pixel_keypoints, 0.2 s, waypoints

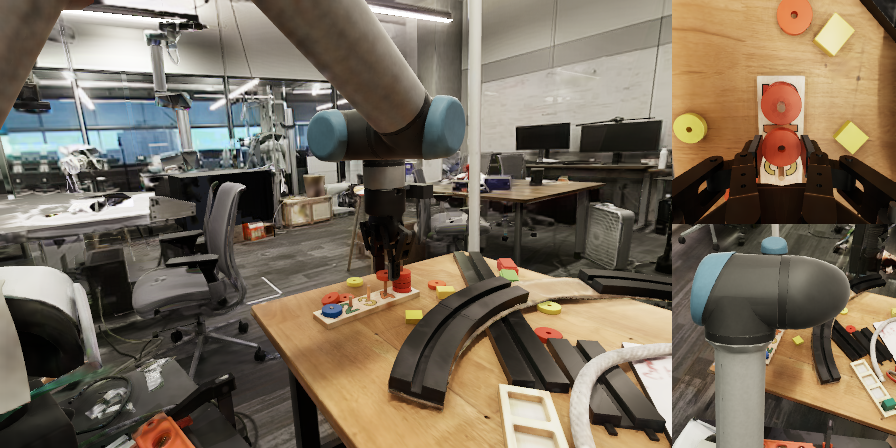R 96 84 673, 5 98 21, 53 15 -83, 34. Camera 302, -5 -97 -22

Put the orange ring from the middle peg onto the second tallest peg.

R549500511544586501556595521
